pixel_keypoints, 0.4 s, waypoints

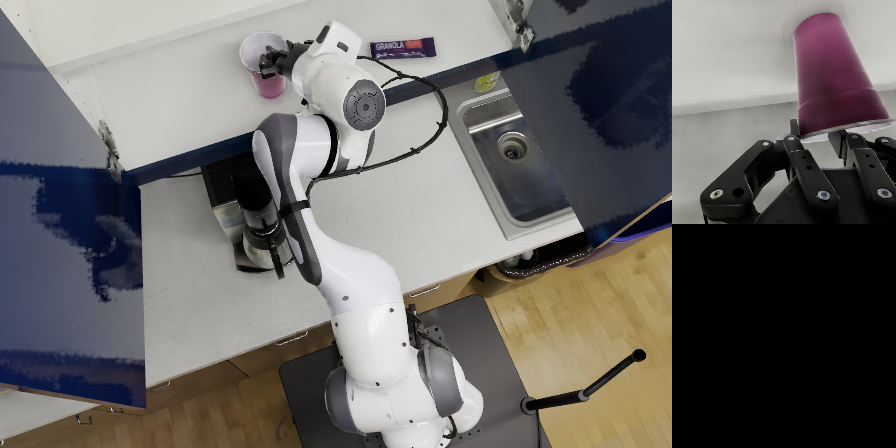R -104 -323 1111, -42 -46 78, -89 36 -27, 34. Camera 1693, 0 -34 -94

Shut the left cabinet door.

R491300433472267438447282437
